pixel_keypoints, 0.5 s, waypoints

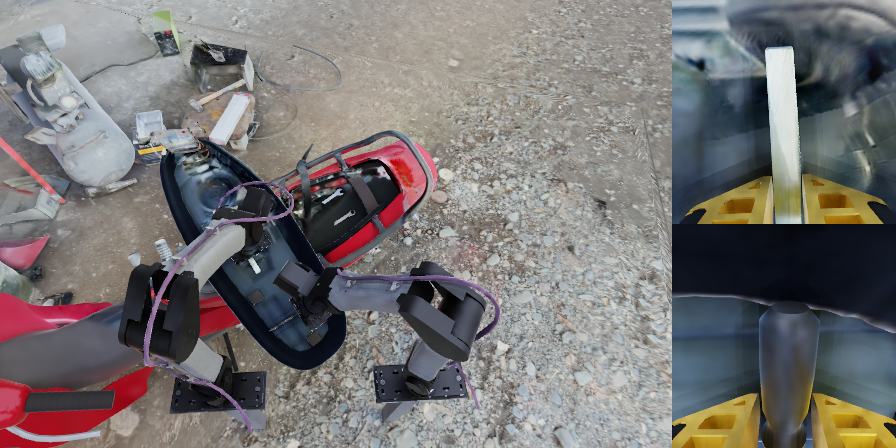R -76 211 942, -25 33 91, 56 81 -15, 21. L -233 64 967, -26 23 94, 80 -48 35, 10. Camera 1530, 1 -55 -83

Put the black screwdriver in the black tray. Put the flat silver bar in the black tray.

R487602422474610430479621433 L412516454413528458405534461
